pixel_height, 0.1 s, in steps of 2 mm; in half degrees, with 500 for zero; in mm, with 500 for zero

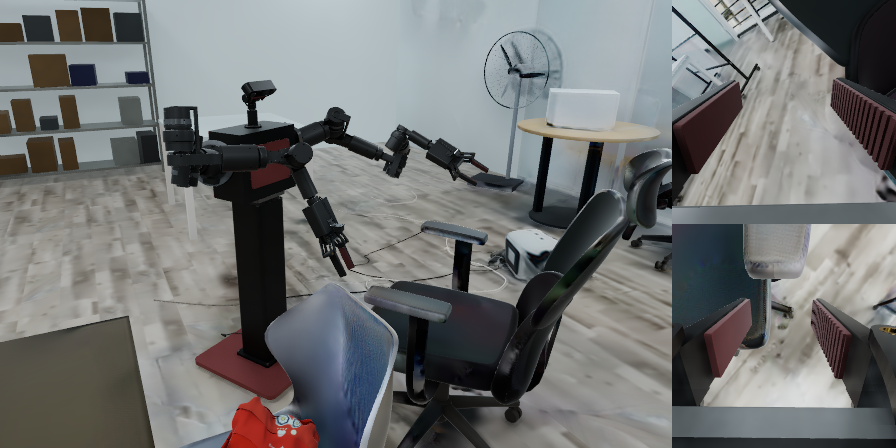R 29 639 1365, 43 88 -20, -43 0 -90, 50. L 546 486 1853, 77 41 -49, -64 52 -57, 70. Camera 1393, 0 34 94, 100 0 0

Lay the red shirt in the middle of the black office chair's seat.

R345269378501502500502 L481176454500501501501
